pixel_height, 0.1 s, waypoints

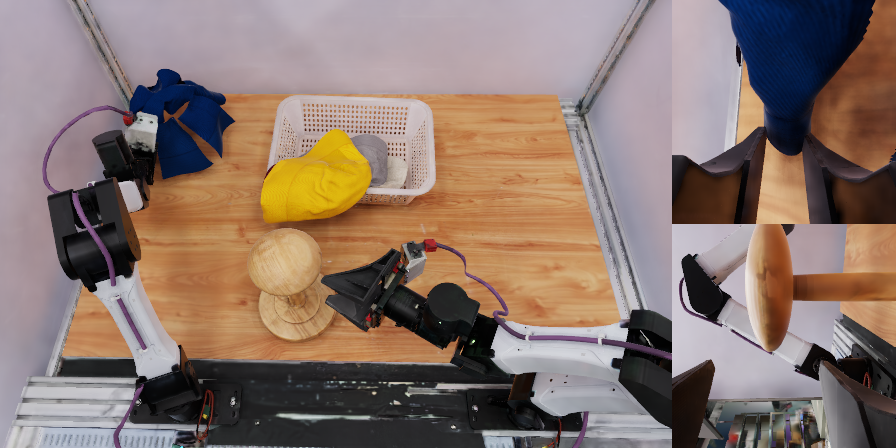R -17 742 315, -84 2 55, 2 100 0, 78. L -473 904 701, -20 46 86, 93 37 2, 27. Camera 951, -2 86 51, 100 2 0

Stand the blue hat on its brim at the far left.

R334289209499499500501 L137164046499498501473
